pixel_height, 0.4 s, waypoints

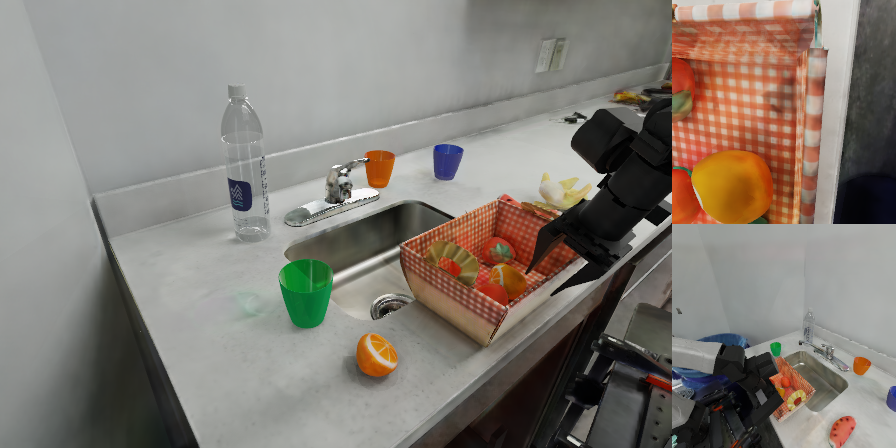R 297 341 435, -19 95 25, 59 32 -75, 39. Camera 418, 0 50 86, 100 -1 0

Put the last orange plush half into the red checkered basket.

R572242152501488495500
